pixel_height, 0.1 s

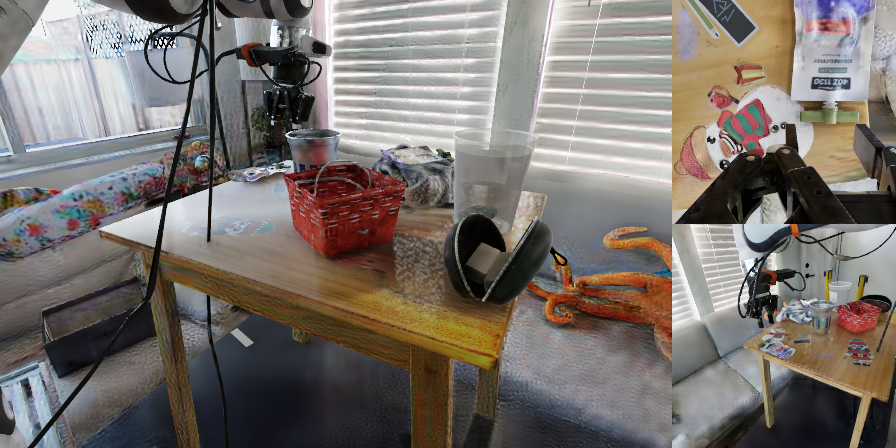R -119 164 908, -13 99 -10, -77 -4 63, 46. Camera 248, -1 39 92, 100 2 0

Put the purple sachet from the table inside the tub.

R287139072496503498499
